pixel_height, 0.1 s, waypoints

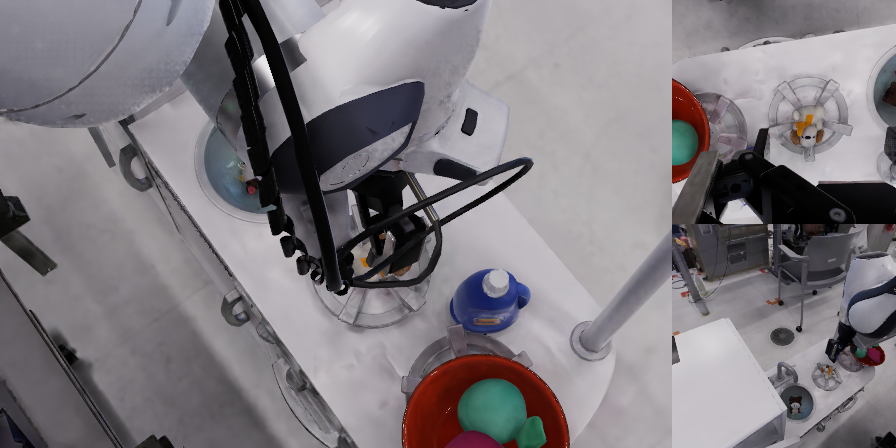R 14 782 302, -12 99 -7, -47 1 88, 87. Camera 983, 0 94 35, 100 0 0

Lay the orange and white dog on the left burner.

done
